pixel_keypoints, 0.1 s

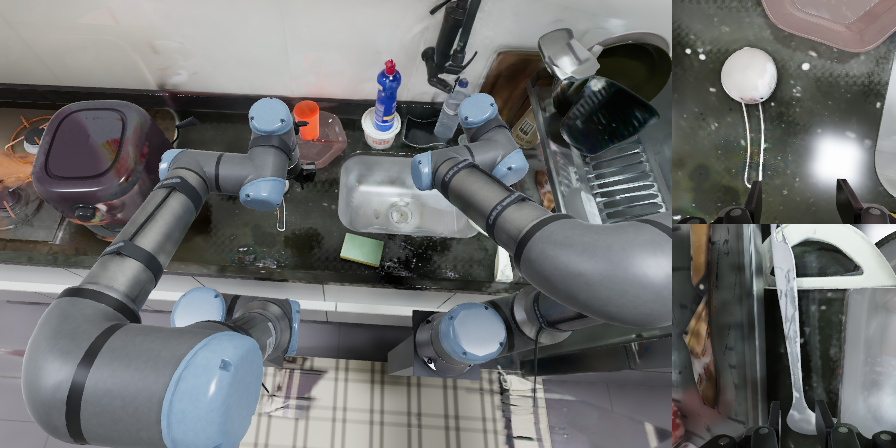R 438 -133 1032, 47 33 82, -88 16 44, 27. L -115 -97 969, 1 31 95, 99 -13 3, 54. Camera 1005, 0 -41 -91

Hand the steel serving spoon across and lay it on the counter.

R666407541667436552653440540 L449412500471441500440447500
